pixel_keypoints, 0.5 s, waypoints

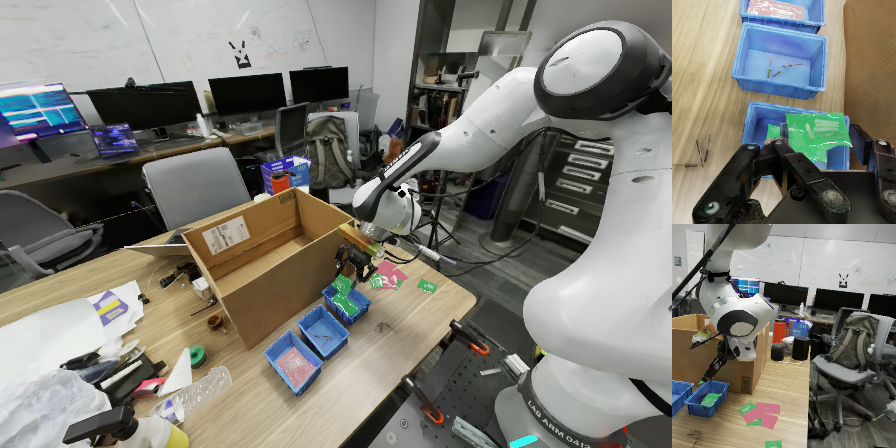R 29 181 780, -45 87 21, -73 -49 47, 56. Camera 738, -5 -81 -59

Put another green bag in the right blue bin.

R528553541515607538508597521
